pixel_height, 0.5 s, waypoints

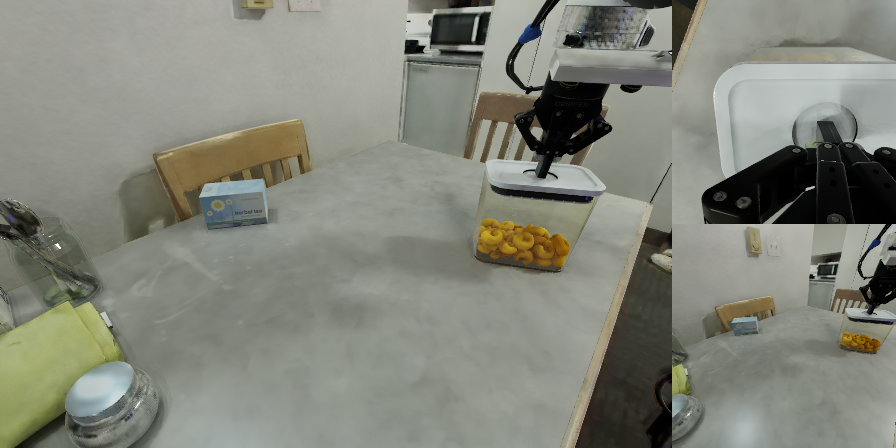R 326 207 489, -3 100 4, -96 -4 28, 0. Camera 376, -1 53 85, 100 2 0

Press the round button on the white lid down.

R543166174500500500501
